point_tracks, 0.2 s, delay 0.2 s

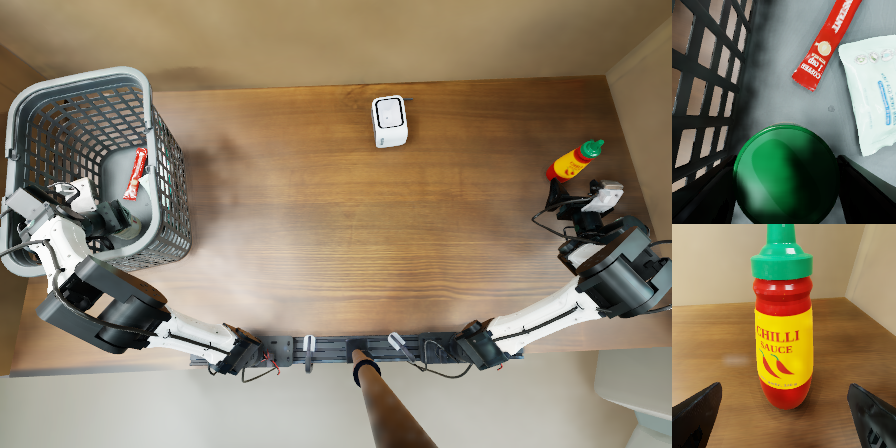R 613 -102 892, 5 -88 47, 100 5 -1, 98. L -550 -10 850, -16 -14 98, 92 -38 10, 67. Camera 905, -2 -29 -96
0: (588.3, 225.7, 0.836)
1: (551.7, 183.2, 0.893)
2: (598.0, 185.4, 0.891)
10: (85.0, 227.3, 0.733)
11: (129.1, 213.1, 0.855)
12: (94.1, 226.5, 0.846)

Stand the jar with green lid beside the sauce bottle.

0: (586.1, 227.5, 0.831)
1: (548.4, 185.1, 0.888)
2: (594.8, 186.3, 0.887)
10: (82.2, 226.0, 0.725)
11: (118.9, 214.9, 0.844)
12: (99.9, 222.1, 0.840)
